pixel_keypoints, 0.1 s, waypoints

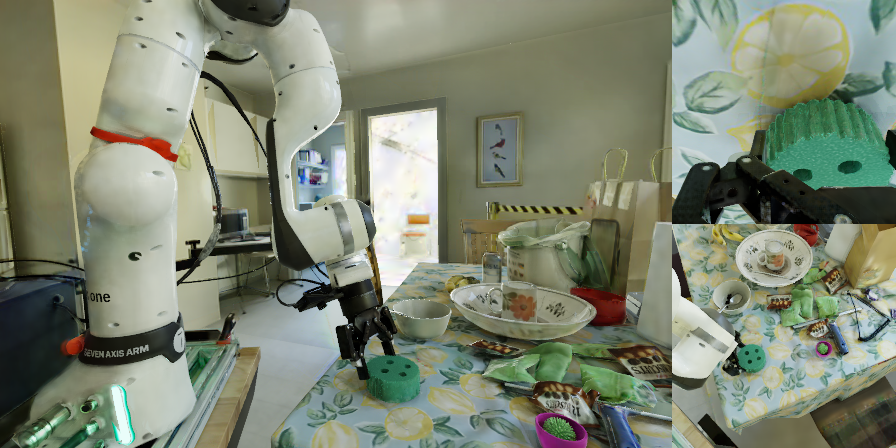R 84 277 621, 31 93 -18, 66 -8 74, 83. Camera 355, -4 -100 -8

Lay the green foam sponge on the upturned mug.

R525622502537722533552704475
